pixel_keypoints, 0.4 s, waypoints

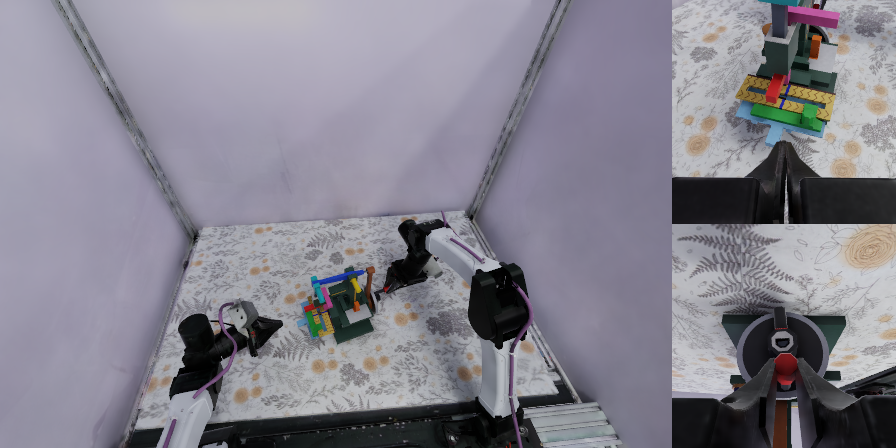R 165 197 898, -23 72 66, 34 69 -63, 15. L -146 251 737, 81 -33 49, 59 57 -58, 0. Camera 879, -2 -70 -72

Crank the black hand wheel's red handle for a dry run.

R561549544546581534549590541 L396686500
